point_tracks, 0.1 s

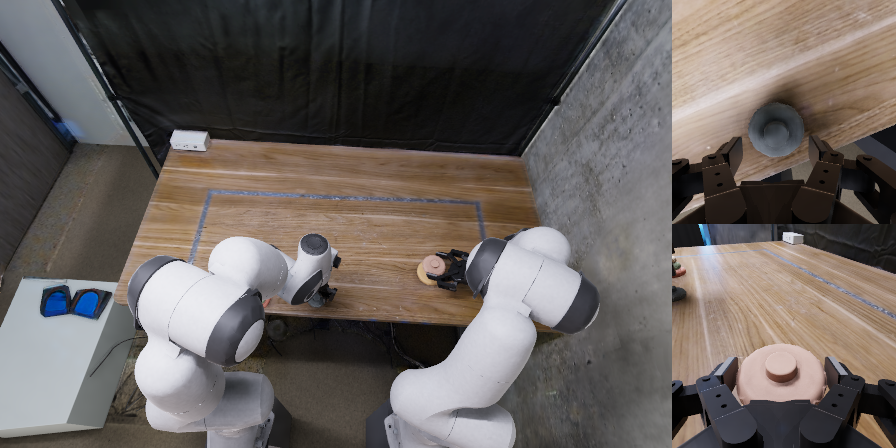R 324 135 1262, -81 -18 56, 48 -75 45, 75. L -64 222 1217, -3 53 85, 89 39 -21, 58. Camera 1215, 2 -52 -86
0: (470.8, 274.2, 1.194)
1: (428.8, 276.7, 1.240)
2: (439.4, 253.7, 1.283)
10: (315.5, 278.5, 1.115)
11: (326.8, 299.2, 1.209)
12: (305.2, 288.6, 1.225)

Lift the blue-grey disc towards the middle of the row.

0: (469.1, 276.3, 1.222)
1: (430.2, 274.7, 1.275)
2: (435.8, 261.6, 1.301)
10: (316.0, 280.6, 1.131)
11: (327.4, 300.6, 1.225)
12: (306.2, 289.9, 1.242)
